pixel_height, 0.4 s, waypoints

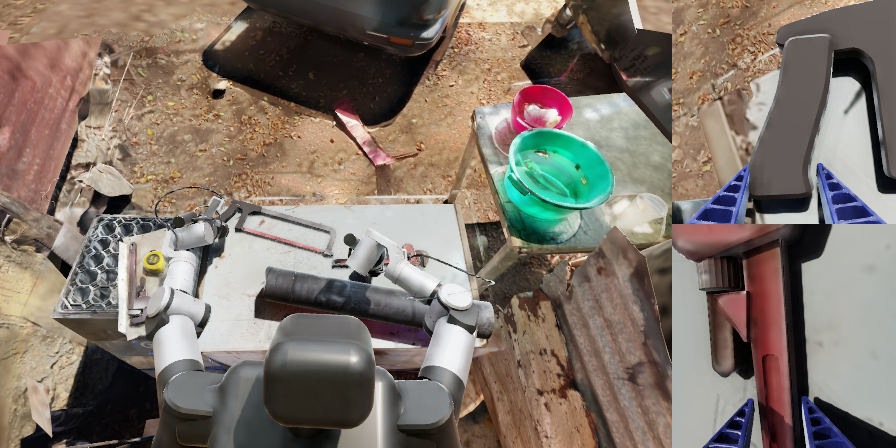R 145 1184 452, 27 92 27, 1 28 -96, 33. L -427 1190 605, 4 78 62, 91 23 -34, 45. Camera 1208, 0 89 45, 100 0 0

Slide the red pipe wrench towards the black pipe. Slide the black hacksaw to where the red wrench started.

R377261023500500500537 L220222018500500500480
